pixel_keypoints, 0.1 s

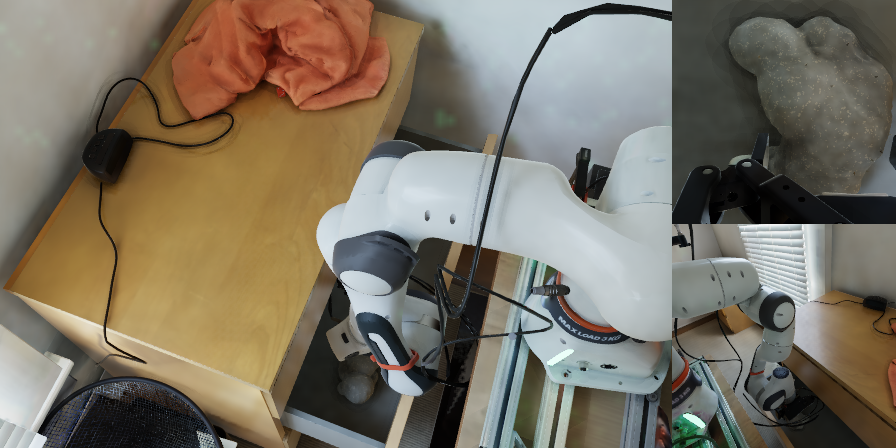R 74 294 1459, 2 47 88, 94 30 -18, 88. Camera 1001, 0 -46 -89

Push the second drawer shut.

R535667453515681457554701458
